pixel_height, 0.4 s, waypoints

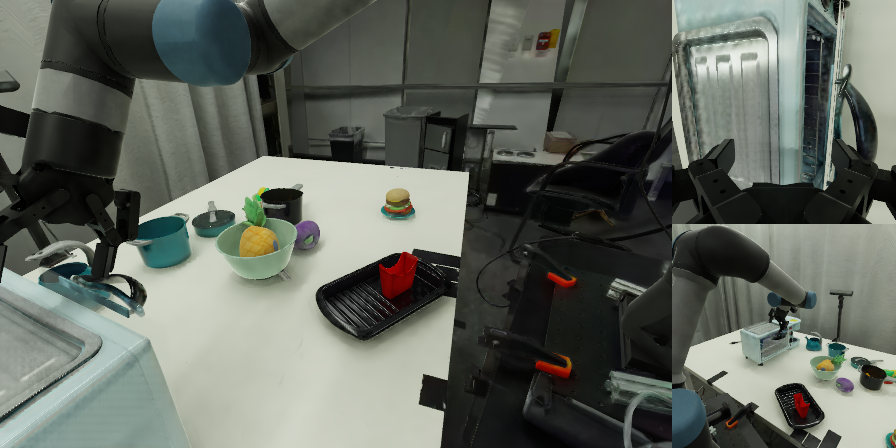R -296 189 272, -23 87 -45, 39 50 77, 85. Camera 421, -2 46 89, 100 4 0

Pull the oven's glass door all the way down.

R068252247501501500501
